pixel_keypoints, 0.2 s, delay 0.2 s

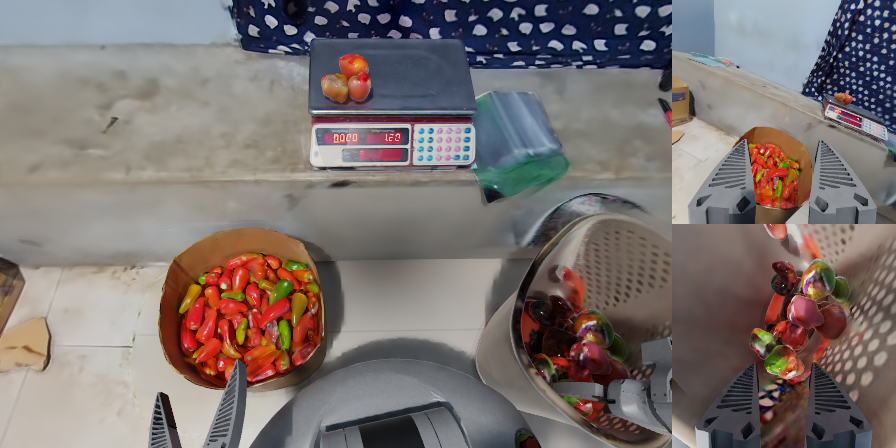R 477 338 707, -11 40 91, 93 36 -5, 93. L -194 231 527, -18 -65 74, 90 -41 -14, 119. Base. Camera 1117, 0 -46 -89

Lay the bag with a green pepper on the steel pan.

R785768536707747530764781530 L356873500406715501327763500 B500500500
